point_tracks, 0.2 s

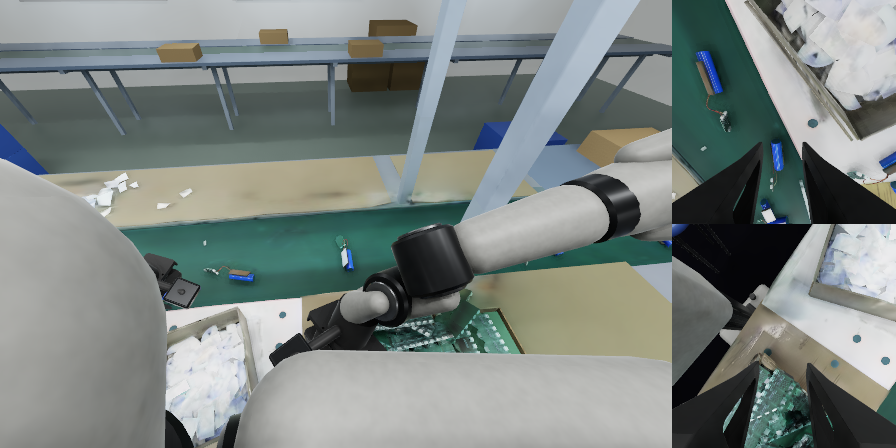R -14 222 379, -33 84 42, -63 -53 57, 42. L -343 153 526, 5 57 82, -28 80 -53, 34. Base. Camera 612, 0 -70 -72
0: (355.8, 316.3, 0.328)
1: (339.7, 389.9, 0.361)
2: (314.7, 354.3, 0.396)
10: (130.4, 273.9, 0.428)
11: (163.4, 309.9, 0.512)
12: (179.8, 285.2, 0.541)
base: (0.000, 0.000, 0.000)

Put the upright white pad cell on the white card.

0: (366.1, 316.7, 0.329)
1: (348.9, 389.6, 0.362)
2: (323.9, 353.6, 0.398)
10: (163.6, 264.4, 0.443)
11: (189.9, 301.3, 0.526)
12: (207.7, 278.5, 0.554)
base: (0.000, 0.000, -0.001)
